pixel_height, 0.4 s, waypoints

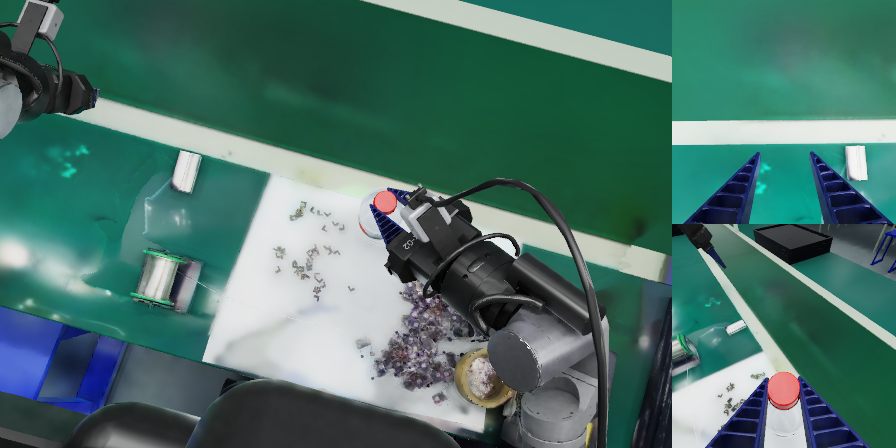R 63 818 165, -60 48 64, 73 1 68, 31. L -379 892 352, 11 90 42, 96 0 -27, 50. Camera 1056, 0 99 16, 100 0 0

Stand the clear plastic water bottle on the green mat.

R256183240501458501469 L080087164500500500501
